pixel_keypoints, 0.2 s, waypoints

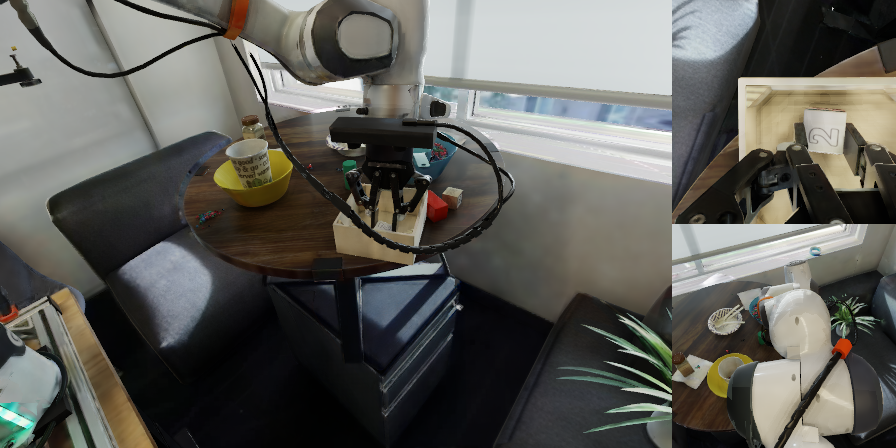R 83 2 561, 0 93 36, -93 -13 35, 32. Camera 393, -12 -79 -61

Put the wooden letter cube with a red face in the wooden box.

R554395500557504510543501492
